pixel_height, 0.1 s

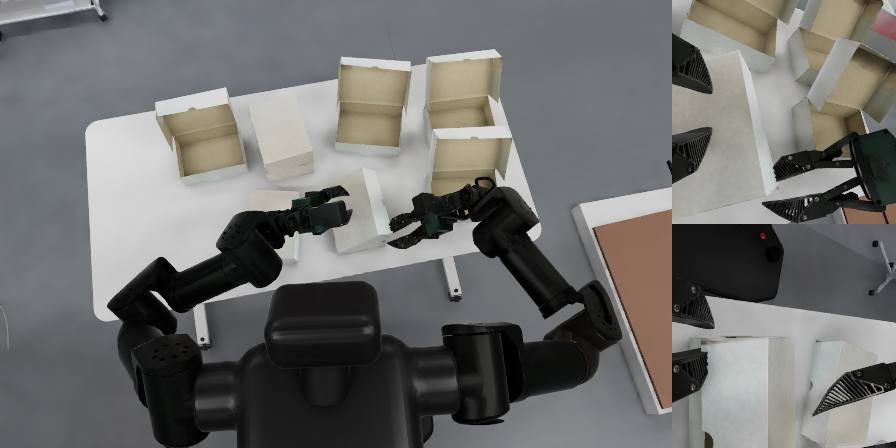R 117 1234 347, -68 71 -15, -20 1 98, 19. L 9 1164 414, 58 69 42, 18 40 -90, 34. Camera 1320, -1 95 30, 100 1 0

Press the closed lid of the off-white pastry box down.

R401233108502500500503 L351205141499500500499
